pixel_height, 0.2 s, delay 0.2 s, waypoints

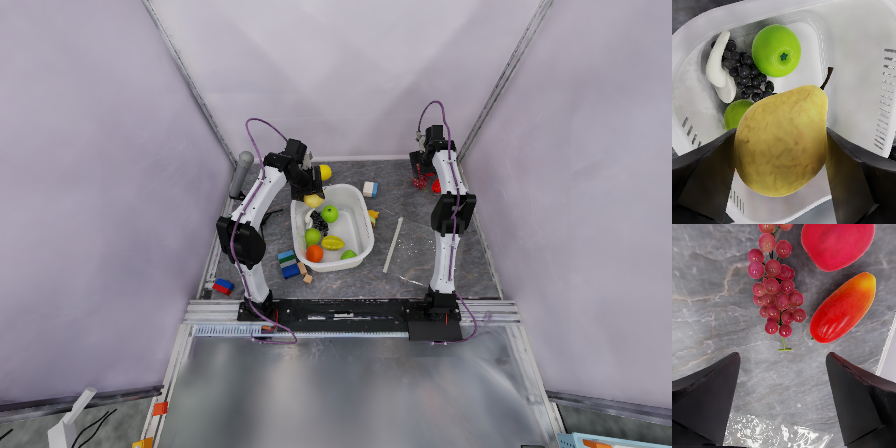R 360 831 714, 12 86 49, 98 -19 8, 77. L -108 750 543, 32 89 32, 95 -32 -4, 68. Camera 957, -3 87 49, 100 3 0

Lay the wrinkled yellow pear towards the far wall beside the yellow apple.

R425173127499499500499 L312177227534541491459
